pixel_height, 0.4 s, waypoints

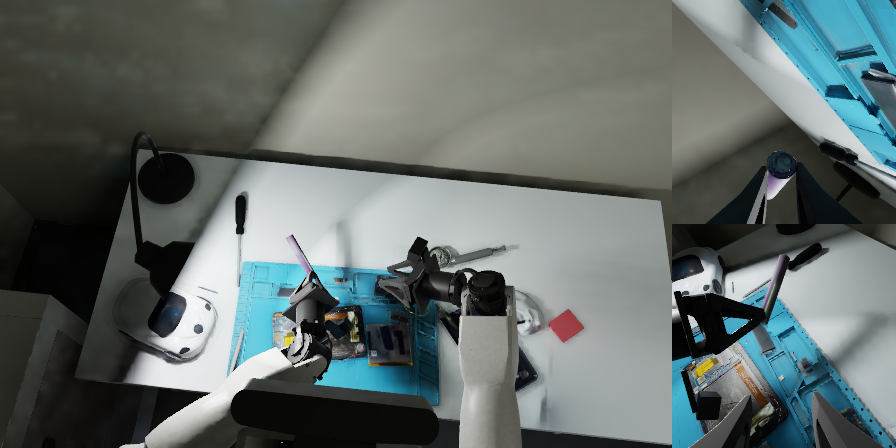R 124 1162 427, -82 48 32, 49 27 83, 36. L -35 1238 451, -2 46 89, -69 64 -35, 18. Camera 1326, 1 91 42, 100 -2 0

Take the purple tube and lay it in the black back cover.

R389259181479500527505 L338276115525522503486
